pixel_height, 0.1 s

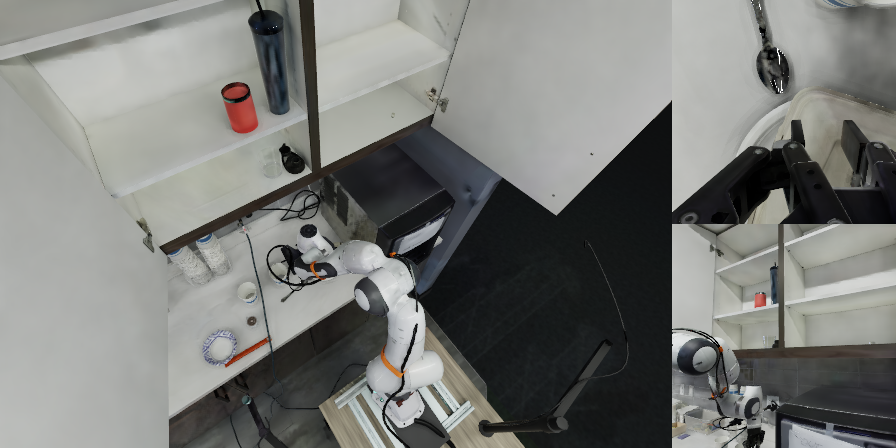R -144 1400 697, -11 99 6, -46 -10 88, 33. Camera 1530, 0 83 56, 100 0 0

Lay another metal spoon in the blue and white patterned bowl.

R302273115494483509499
